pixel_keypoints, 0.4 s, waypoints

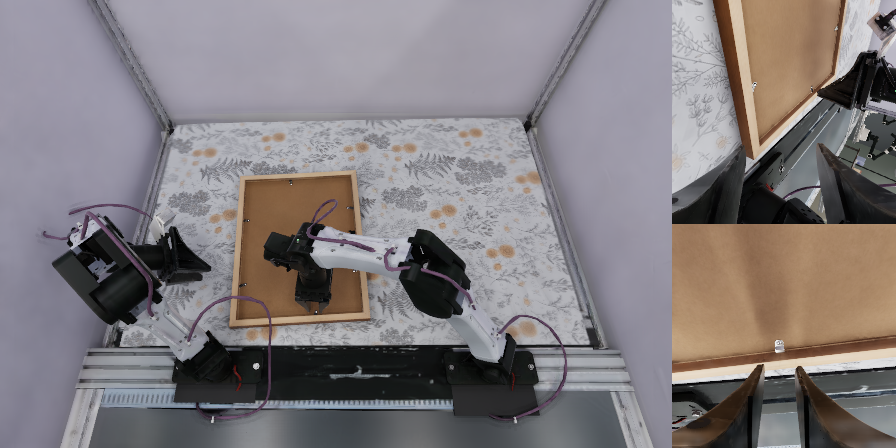R -48 191 943, 6 51 86, 99 7 -10, 24. L -312 106 925, 80 1 60, 55 -43 -72, 54. Camera 959, -2 -49 -87

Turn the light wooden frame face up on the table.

R476590469469620471490614480 L311574503373560500362578505
